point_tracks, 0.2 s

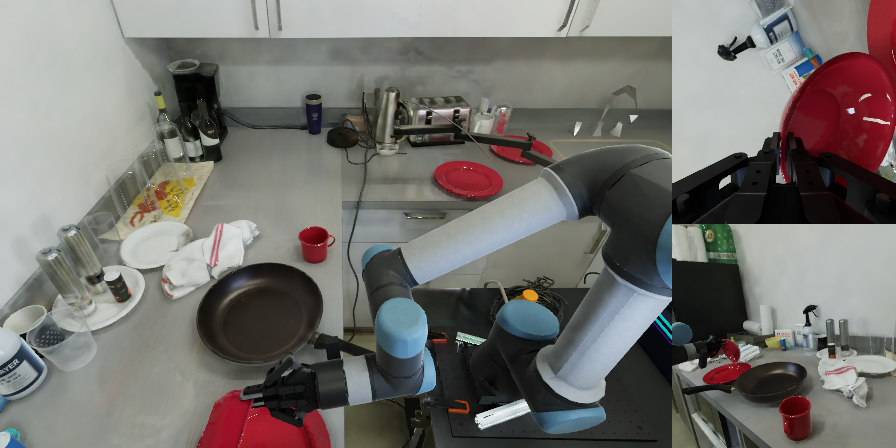R -138 288 619, -99 14 -7, 12 98 18, 6. Camera 801, 0 -78 -62
0: (324.4, 384.9, 0.627)
1: (251.8, 389.8, 0.617)
2: (254.4, 403.8, 0.621)

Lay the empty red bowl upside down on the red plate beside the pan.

0: (330.4, 395.9, 0.638)
1: (258.8, 403.2, 0.613)
2: (259.9, 411.6, 0.622)
